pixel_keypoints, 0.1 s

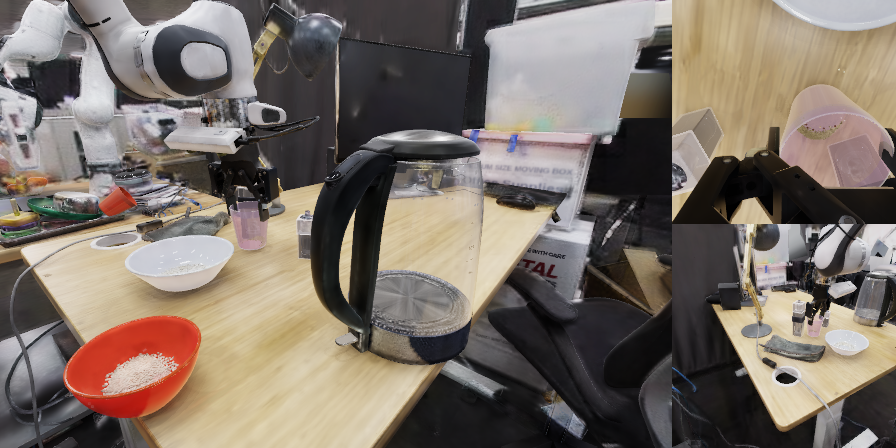R -171 -17 643, 3 91 41, -90 -15 40, 75. Camera 268, 2 -95 -32

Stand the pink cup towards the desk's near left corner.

R402360459424459476401455451
